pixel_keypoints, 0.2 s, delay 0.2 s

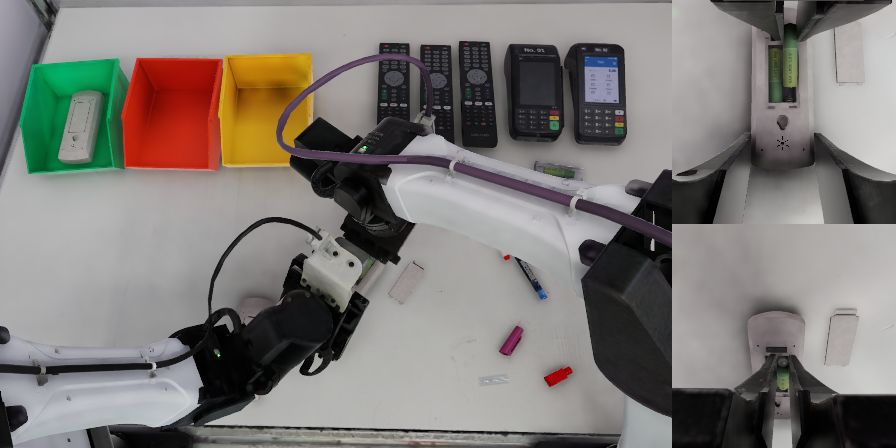R 55 30 708, 20 15 97, 81 52 -25, 9. L 0 103 707, 51 -38 78, 80 53 -27, 49. Camera 703, -4 -42 -91

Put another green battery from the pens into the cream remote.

R527517514535531509549543511 L448692500515632503485600497
